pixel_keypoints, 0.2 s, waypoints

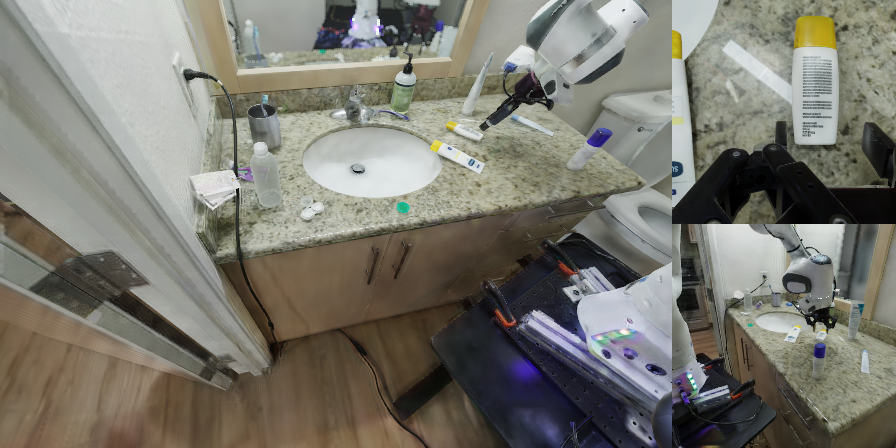R 463 -309 823, -37 34 87, 64 -58 50, 58. Camera 495, 3 -63 -78

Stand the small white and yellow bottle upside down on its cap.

R679313525638364520648347524
